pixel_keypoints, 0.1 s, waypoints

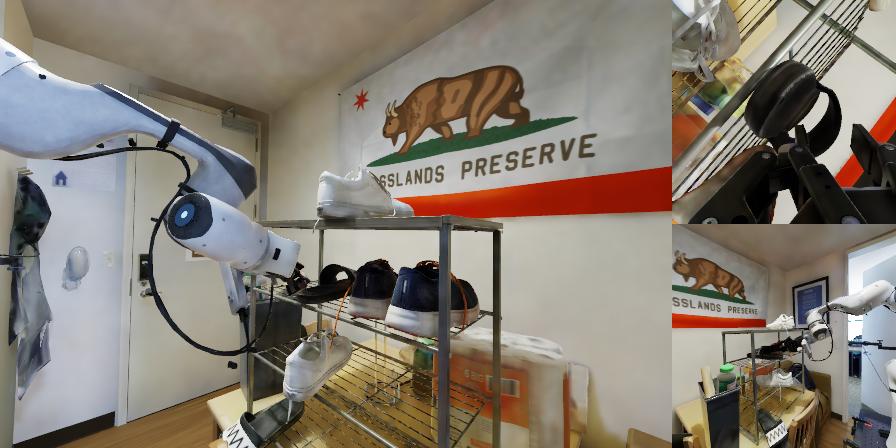R -84 125 664, 34 40 85, -41 -75 52, 40. Camera 601, 2 -100 3

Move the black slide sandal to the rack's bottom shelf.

R437546538471578533462545533
